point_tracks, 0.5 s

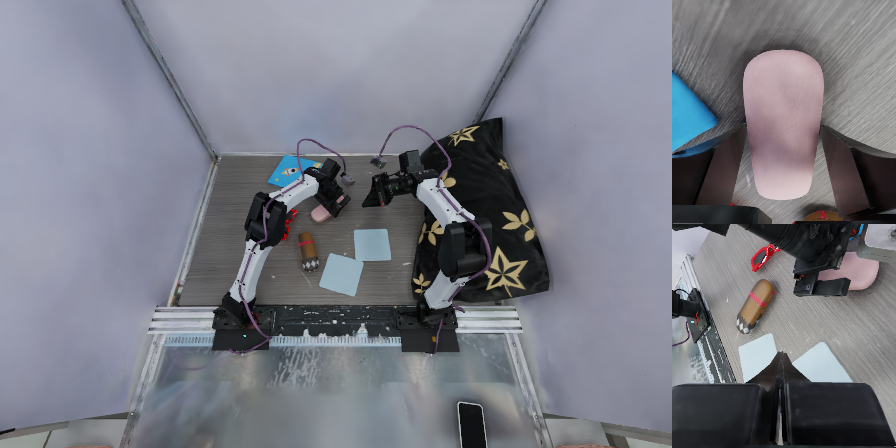R 102 -72 926, -84 11 54, 47 -34 81, 0. L -24 -69 1124, 31 24 92, 64 67 -39, 81. Camera 954, -1 -50 -87
0: (399.0, 197.4, 0.862)
1: (364.4, 203.8, 0.918)
2: (366.6, 202.2, 0.934)
10: (319.7, 198.1, 1.013)
11: (338.0, 215.3, 1.104)
12: (322.8, 199.9, 1.143)

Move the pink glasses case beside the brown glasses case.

0: (399.0, 197.5, 0.862)
1: (364.4, 203.8, 0.918)
2: (366.6, 202.2, 0.934)
10: (319.6, 197.4, 1.009)
11: (338.0, 214.6, 1.100)
12: (322.7, 198.9, 1.139)
